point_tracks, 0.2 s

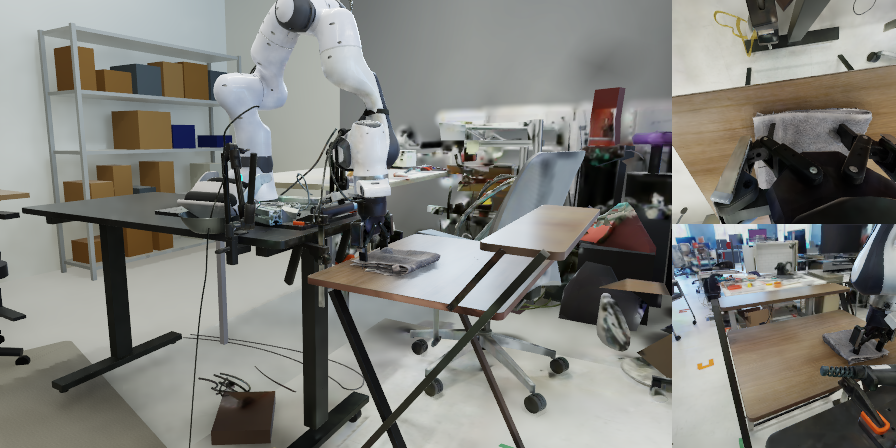R 100 87 1289, 6 98 21, 62 -20 76, 89. Camera 320, 0 -99 -17
0: (372.5, 212.1, 1.264)
1: (362.3, 262.9, 1.247)
2: (385.8, 252.5, 1.330)

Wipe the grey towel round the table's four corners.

0: (361.0, 214.3, 1.233)
1: (349.8, 266.3, 1.218)
2: (374.0, 255.3, 1.302)
